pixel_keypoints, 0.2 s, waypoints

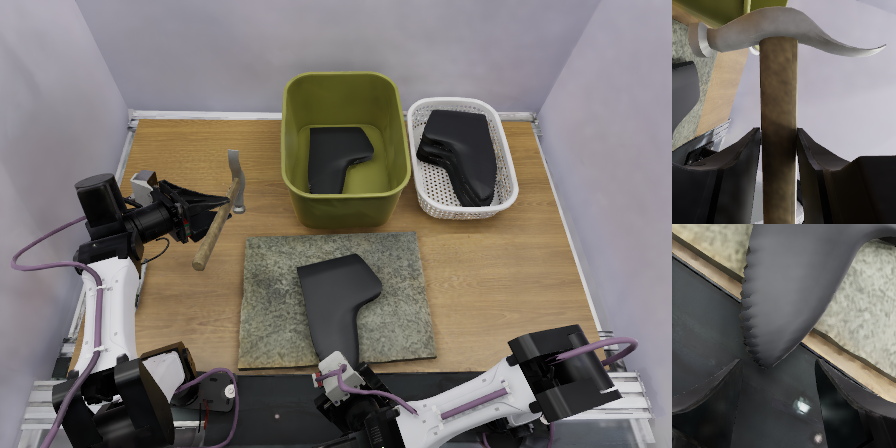R 32 303 846, -31 -33 89, 79 -61 5, 57. L -206 -31 813, 72 -40 57, 6 -78 -62, 28. Camera 940, 2 -52 -85

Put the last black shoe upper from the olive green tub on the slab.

R549829496510766497535726481 L323515500385468511386481489
